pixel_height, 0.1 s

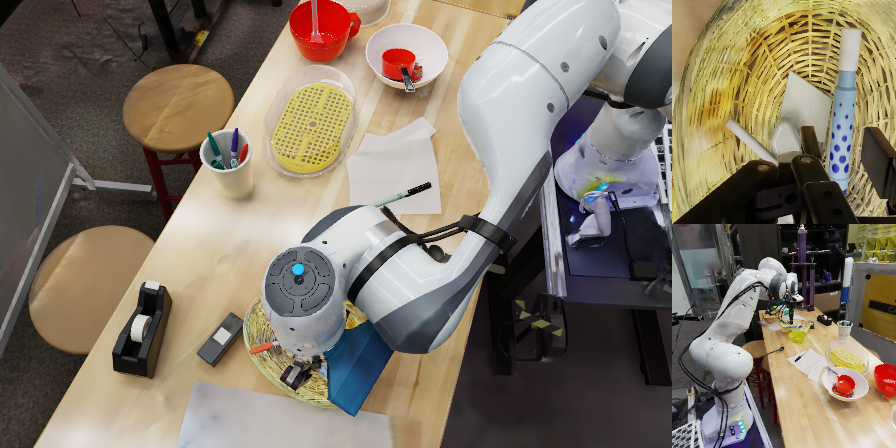R -19 800 177, 3 100 2, -56 3 -83, 30. Camera 872, 1 89 45, 100 -1 0

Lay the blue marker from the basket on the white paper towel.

R316363051499501503499
